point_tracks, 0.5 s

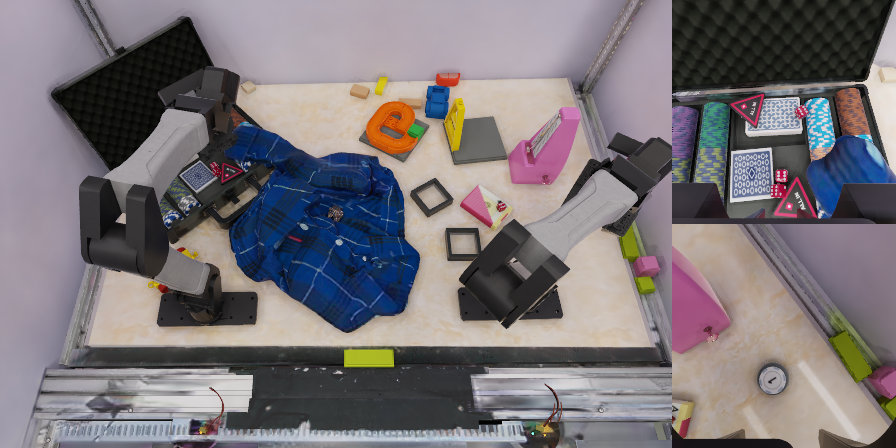R 489 -8 940, 33 2 94, 82 49 -30, 64. L -260 -153 1019, -40 -9 91, 78 -55 29, 27. Camera 950, -3 -48 -88
0: (598.2, 217.9, 0.826)
1: (566.2, 209.4, 0.952)
2: (608.4, 230.4, 0.927)
10: (223.3, 148.5, 0.909)
11: (222.5, 146.2, 1.025)
12: (203.5, 157.4, 1.012)

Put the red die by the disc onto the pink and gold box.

0: (598.1, 218.0, 0.826)
1: (566.3, 209.4, 0.952)
2: (608.4, 230.4, 0.927)
10: (222.2, 152.8, 0.945)
11: (223.2, 149.4, 1.063)
12: (201.5, 162.5, 1.047)
